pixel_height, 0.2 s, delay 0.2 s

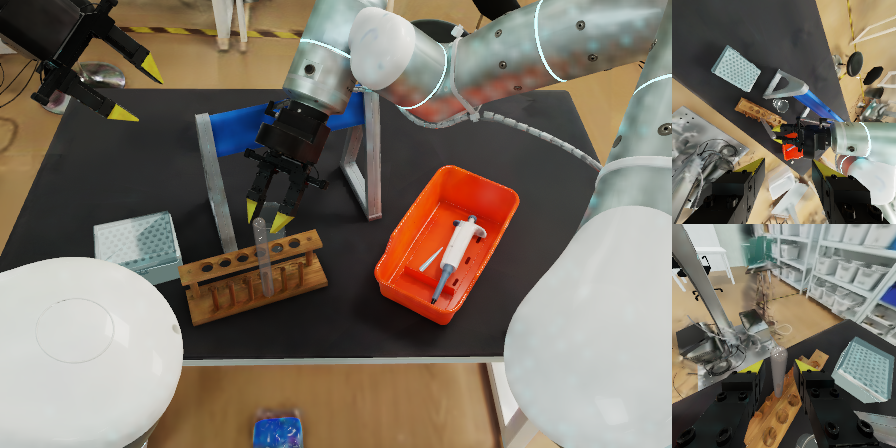R -97 664 541, -37 64 -67, -88 0 48, 35. L -225 429 542, 55 82 14, 51 -47 72, 48. Camera 856, 1 78 63, 100 -2 0

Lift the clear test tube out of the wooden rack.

R262228187500500500499 L140095426500500500501
